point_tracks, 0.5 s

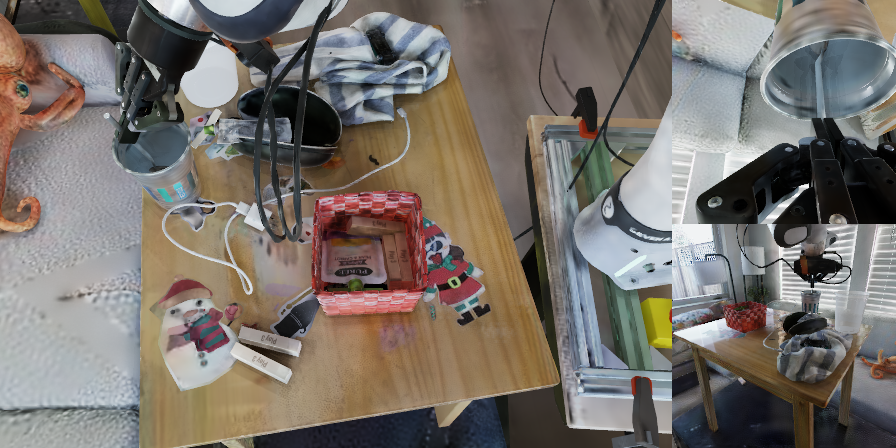R -246 -109 627, -53 65 55, 53 75 -39, 5. Camera 660, -1 -45 -89
0: (163.6, 47.3, 0.561)
1: (124.1, 124.6, 0.632)
2: (132.3, 139.3, 0.622)

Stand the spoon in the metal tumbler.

0: (177.3, 60.2, 0.580)
1: (138.2, 135.1, 0.650)
2: (144.6, 146.6, 0.642)
